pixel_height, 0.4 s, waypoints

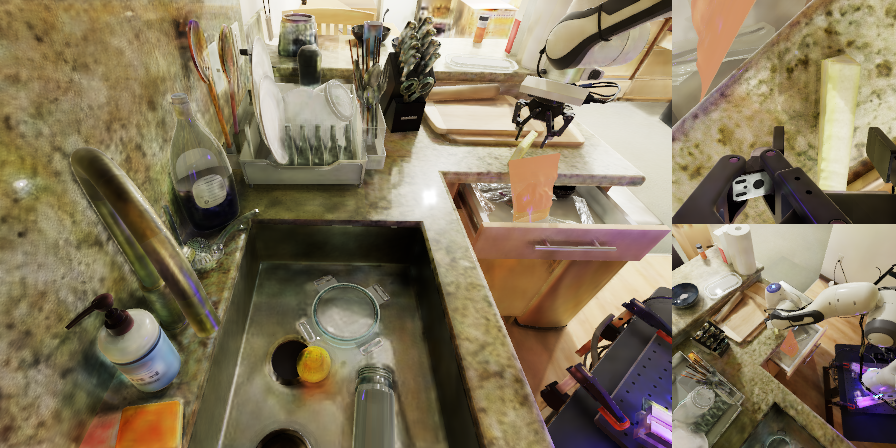R 550 435 819, 0 100 -1, -76 1 66, 62. Camera 494, 1 68 73, 100 -2 0

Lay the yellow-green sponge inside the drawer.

R526143049501501500499
